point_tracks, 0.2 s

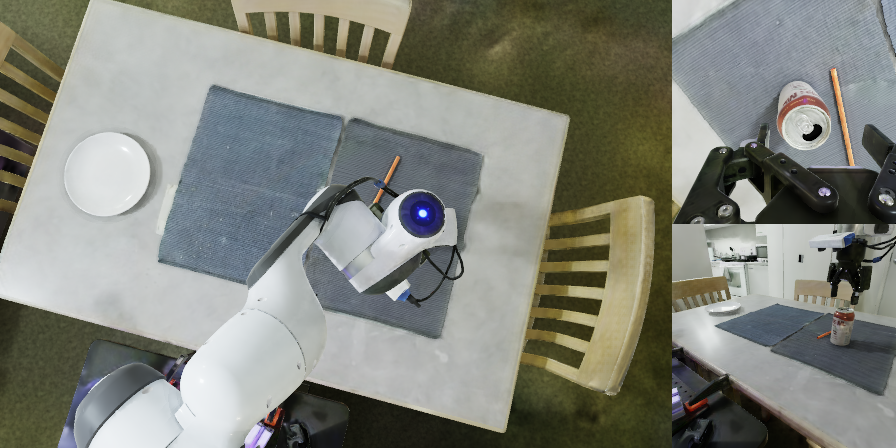R 112 31 1109, -3 14 99, -71 -70 8, 88. Camera 1253, 1 -15 -99
0: (399.8, 231.7, 0.991)
1: (410.6, 257.9, 1.105)
2: (372.2, 220.6, 1.114)

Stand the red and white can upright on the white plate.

0: (401.6, 231.1, 1.023)
1: (413.3, 256.5, 1.137)
2: (375.3, 221.0, 1.147)
